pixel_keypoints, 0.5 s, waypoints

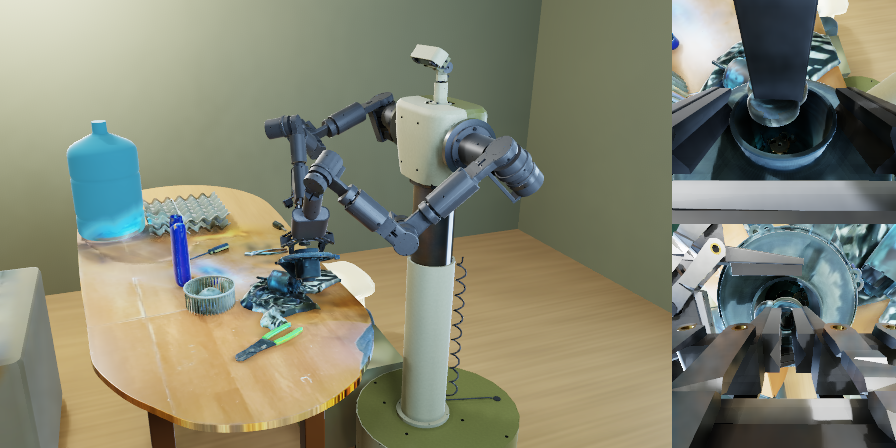R -91 39 1789, 8 98 -17, -15 18 97, 8. L -87 76 1792, -11 51 86, 99 -6 16, 73. Camera 871, 0 -94 -34

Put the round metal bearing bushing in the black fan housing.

R466473499469534502468535497 L473509499479540497461541501
